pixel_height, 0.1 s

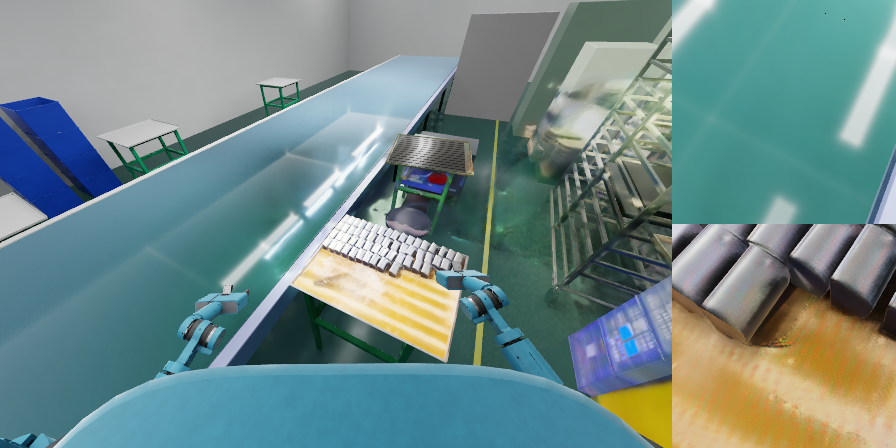R 418 770 531, 2 68 73, 100 -1 -1, 72. L -417 809 477, -1 68 74, 100 0 1, 72. Base. Camera 905, -2 68 73, 100 3 0

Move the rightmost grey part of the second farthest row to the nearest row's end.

R447273135500500500500 L237293096500500500500 B509495510
